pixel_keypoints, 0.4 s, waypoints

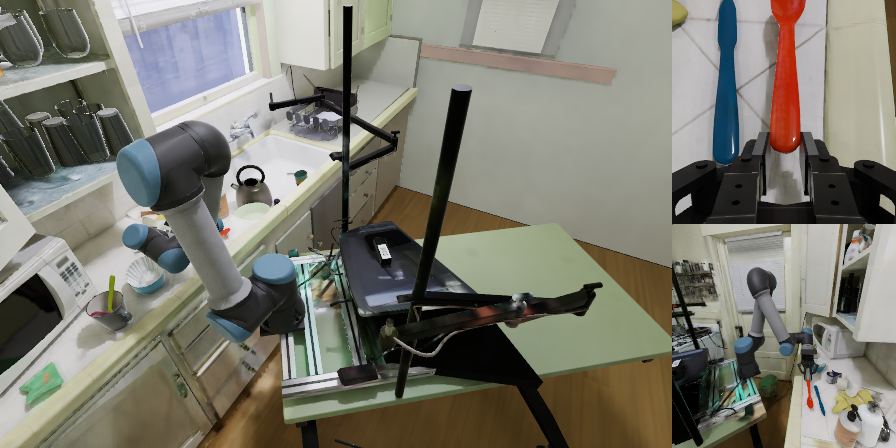R -503 99 1272, 27 23 94, 90 28 -32, 18. Camera 954, 0 -76 -65

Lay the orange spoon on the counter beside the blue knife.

R343538510362544507367547512
